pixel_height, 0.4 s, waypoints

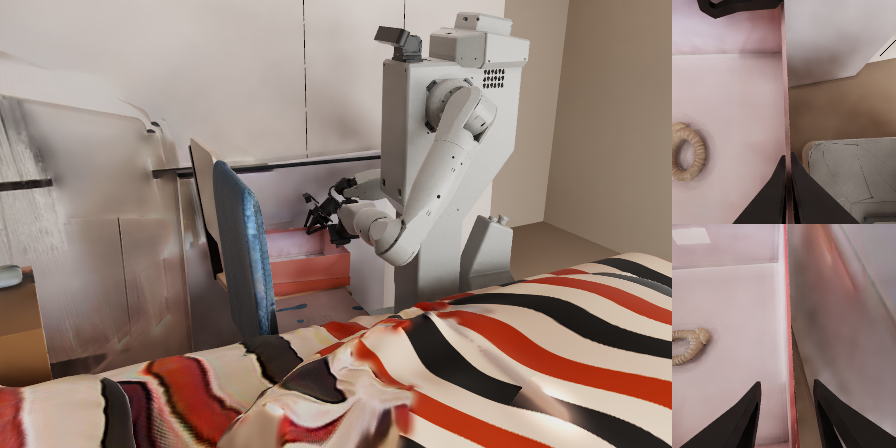R -106 847 2258, -68 71 -17, -24 0 97, 42. L 7 853 2122, -21 79 57, 95 2 32, 4. Camera 958, 0 34 94, 100 0 0

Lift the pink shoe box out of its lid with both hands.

R308229111501501501458 L338245105500500500496
